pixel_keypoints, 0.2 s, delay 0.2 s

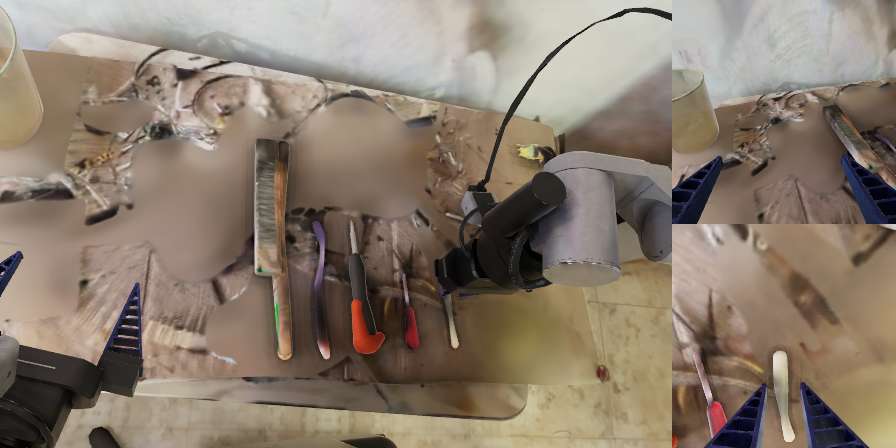R 173 100 741, -23 31 92, 97 5 23, 30. L -237 48 455, 13 -79 60, 94 29 17, 103. Camera 694, 24 -30 -92

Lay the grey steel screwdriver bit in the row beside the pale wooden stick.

R676543460613581463645570469
